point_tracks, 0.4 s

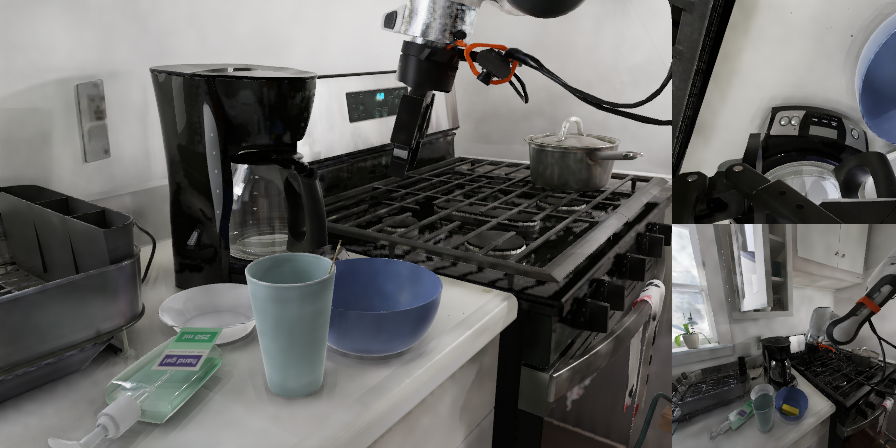R 89 -70 781, -20 93 32, -27 26 -93, 89. Camera 334, -2 -96 -29
0: (423.8, 82.1, 0.743)
1: (408.2, 165.1, 0.832)
2: (394.7, 179.3, 0.731)

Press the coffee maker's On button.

done
